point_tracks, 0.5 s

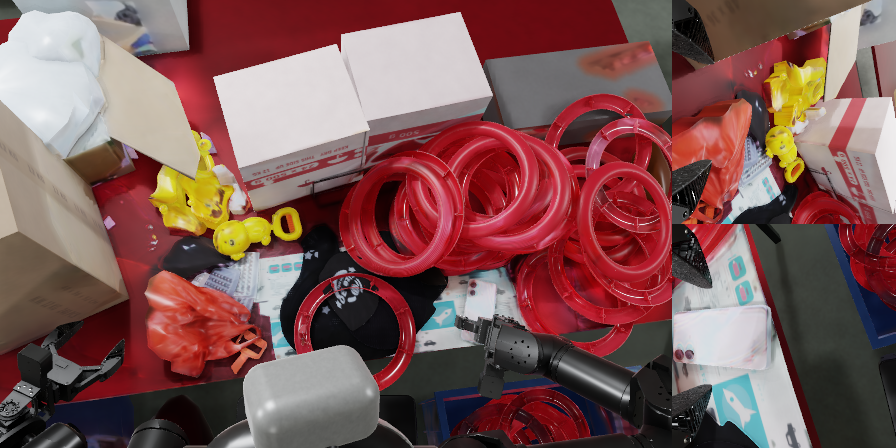R 364 247 1329, 7 3 100, -98 -20 8, 92. L -485 221 1126, 30 -51 81, 92 37 -10, 92. Camera 1384, 0 -35 -94
0: (492.8, 331.5, 1.209)
1: (504.8, 328.2, 1.324)
2: (459.7, 318.6, 1.333)
10: (65.8, 370.4, 1.029)
11: (129.5, 339.3, 1.120)
12: (82.6, 318.4, 1.131)

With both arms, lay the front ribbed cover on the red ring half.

0: (493.3, 323.7, 1.199)
1: (502.0, 320.9, 1.318)
2: (459.8, 303.6, 1.320)
